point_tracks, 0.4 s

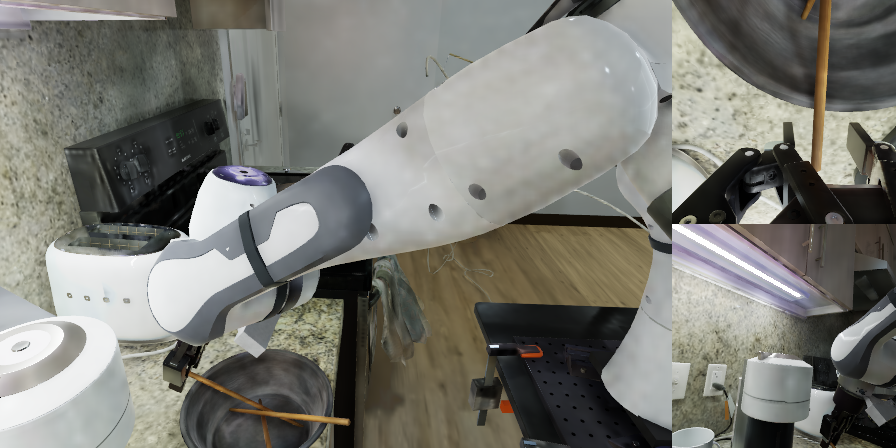R -229 226 626, -35 83 44, -16 41 -90, 44. Camera 491, 0 -91 -41
0: (201.9, 314.9, 0.574)
1: (195.2, 357.5, 0.655)
2: (174.5, 388.7, 0.598)

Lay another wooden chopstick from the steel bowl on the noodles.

0: (202.0, 314.6, 0.573)
1: (189.2, 366.3, 0.637)
2: (181.3, 378.2, 0.615)
